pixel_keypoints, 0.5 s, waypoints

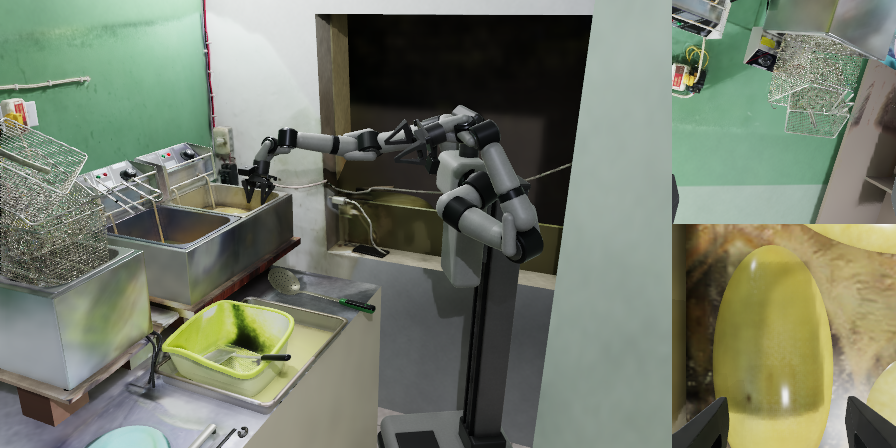R -267 -77 1980, -15 99 0, -92 -14 38, 49. L 149 -191 1539, -94 35 1, 21 59 -78, 89. Camera 760, 0 -94 -34

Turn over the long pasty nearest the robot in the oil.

R426429499430484497411479499
